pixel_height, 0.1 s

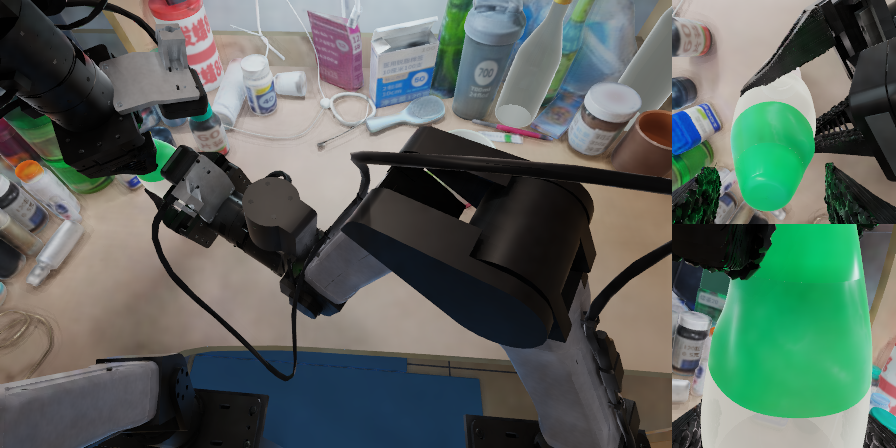R -229 382 331, -83 -14 53, 55 -28 79, 61. L -228 304 307, -2 94 34, 41 32 -86, 54. Camera 557, -3 84 55, 100 4 0

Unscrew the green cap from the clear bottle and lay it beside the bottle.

R169175175500500500460 L137145253500500500499
